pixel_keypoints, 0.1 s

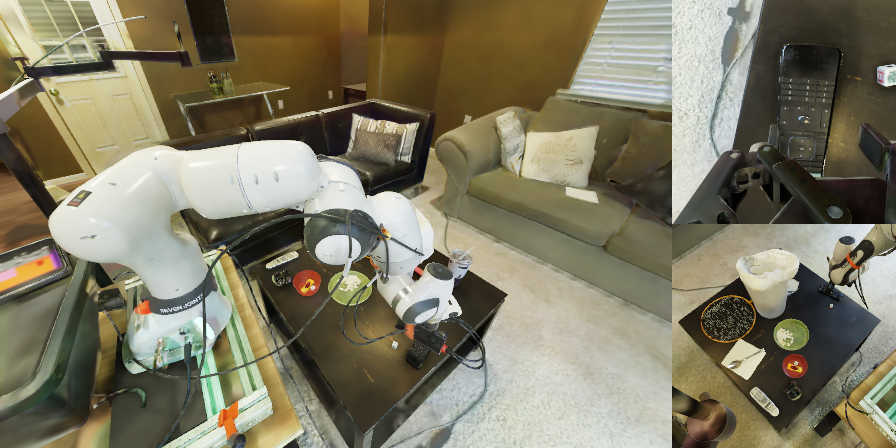R 286 397 903, 5 80 60, -79 -34 52, 65. Camera 907, -3 -81 -59

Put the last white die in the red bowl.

R568633489572672500555661477
